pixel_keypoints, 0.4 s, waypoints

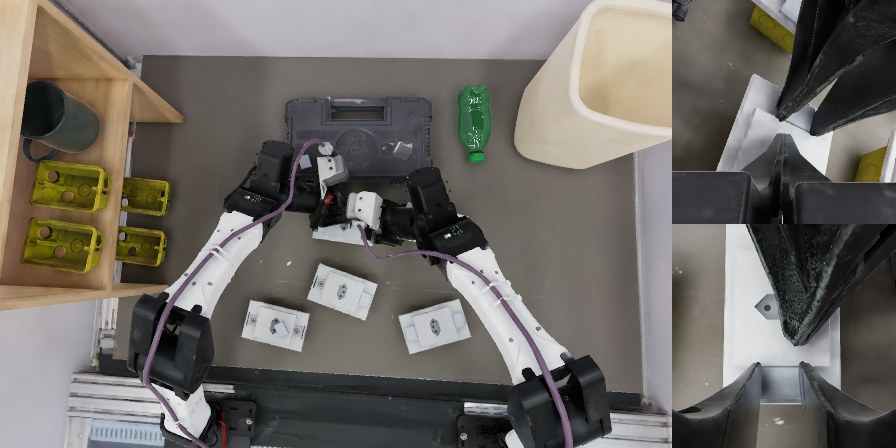R 60 2 798, -76 -3 65, 13 -98 11, 26. L 32 -16 798, 95 10 29, 11 77 -62, 0. Camera 861, -6 -11 -99

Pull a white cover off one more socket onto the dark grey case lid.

R582495452525498451526482445 L457488525513504532512494533
